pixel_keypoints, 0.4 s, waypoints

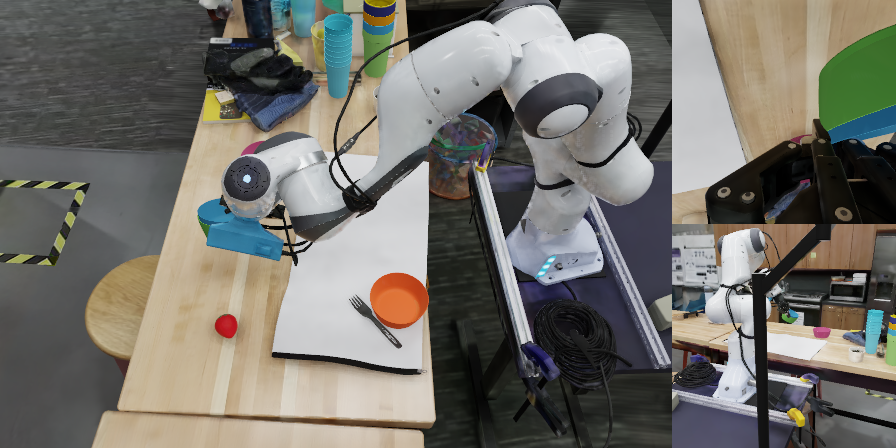R -174 -27 1138, -12 12 99, -97 -23 -9, 7. Camera 1012, 0 -61 -80

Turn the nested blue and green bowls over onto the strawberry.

R415467476424527454414524458
